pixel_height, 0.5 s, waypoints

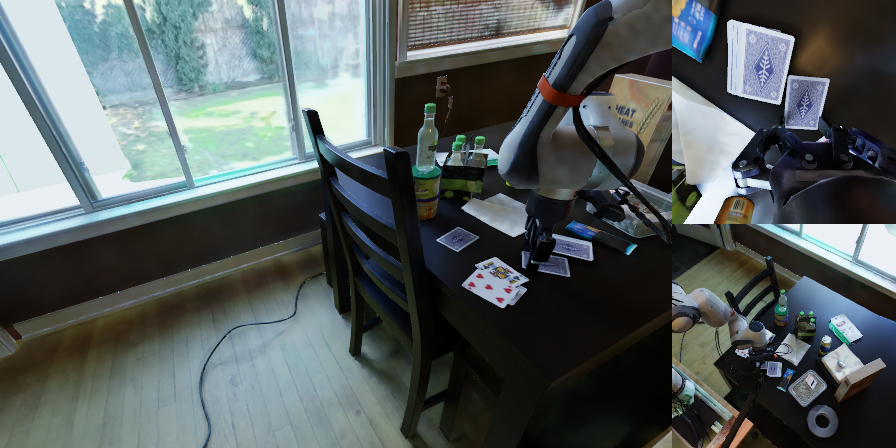R 395 484 559, -1 100 0, -34 -1 -94, 61. Camera 492, -4 55 84, 100 7 0

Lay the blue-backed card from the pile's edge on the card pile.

R530255019500501500490
